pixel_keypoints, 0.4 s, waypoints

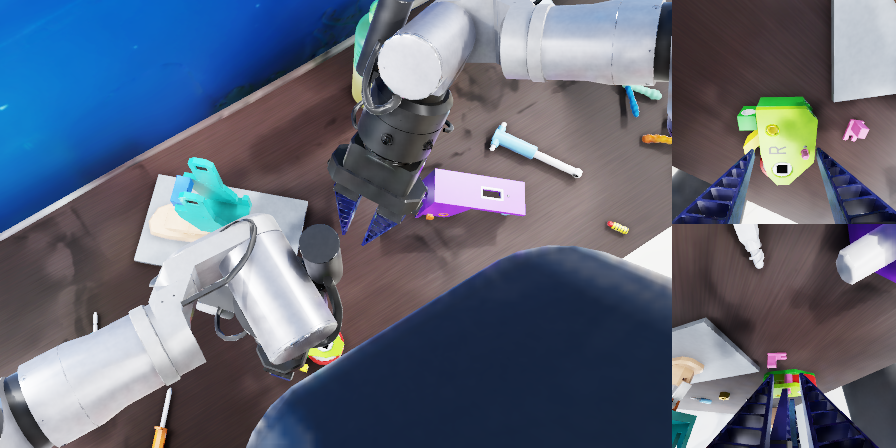R 27 11 843, -23 63 74, 88 47 -12, 28. L -43 139 828, 1 29 96, 31 -91 27, 64. Camera 878, 0 -29 -96

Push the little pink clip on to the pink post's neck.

R547419500504499501538526500 L451641461468612466457708469
